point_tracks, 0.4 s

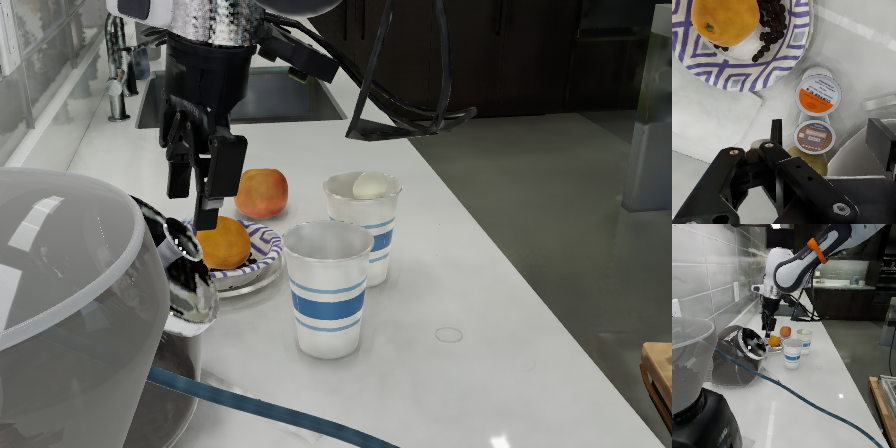R -142 -17 721, -19 89 42, 52 45 -72, 66. Camera 413, 0 -91 -41
0: (205.5, 87.8, 0.671)
1: (174.8, 187.9, 0.752)
2: (208.4, 226.5, 0.690)

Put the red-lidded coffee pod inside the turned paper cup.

0: (188.0, 108.0, 0.683)
1: (167.4, 212.5, 0.759)
2: (205.8, 243.9, 0.697)
